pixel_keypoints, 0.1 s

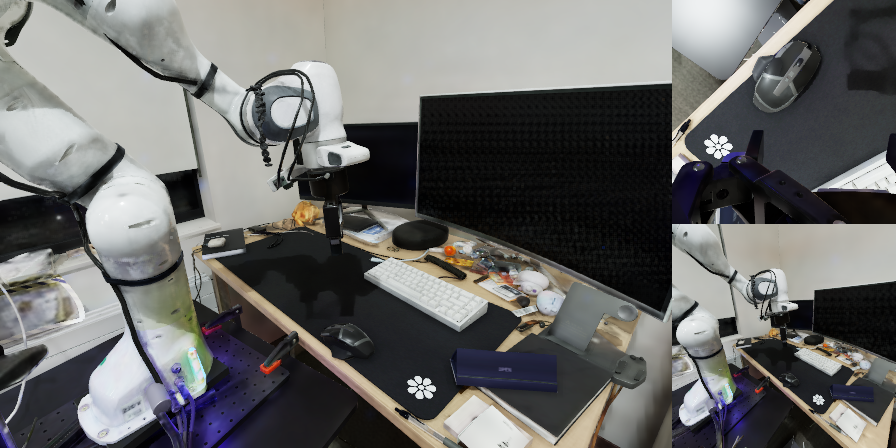R 5 47 677, 13 94 30, 3 -31 95, 89. Camera 502, -5 -93 -35

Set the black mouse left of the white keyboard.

R502494497496595508516559494
